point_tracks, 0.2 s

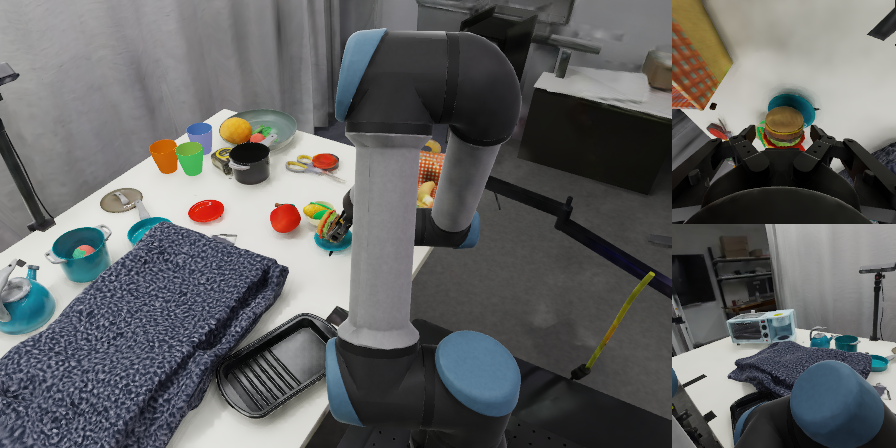R 11 -3 1294, -34 35 87, -45 75 -48, 85. Camera 892, 0 -77 -64
0: (359.5, 203.7, 1.189)
1: (350.1, 206.8, 1.319)
2: (330.7, 239.2, 1.269)

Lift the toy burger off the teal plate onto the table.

0: (358.7, 207.4, 1.202)
1: (349.7, 210.1, 1.332)
2: (330.3, 242.2, 1.282)
